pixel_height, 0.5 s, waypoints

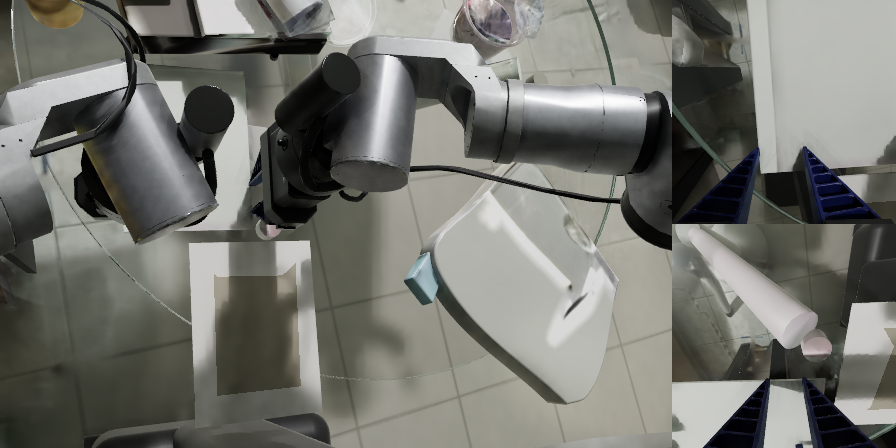R 163 704 197, -6 100 -1, 9 0 -100, 34. L 28 704 172, 6 99 14, 99 -7 9, 45. Camera 720, 35 91 22, 93 -36 0

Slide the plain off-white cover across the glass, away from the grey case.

R233196017500500501501 L125205019500500498498
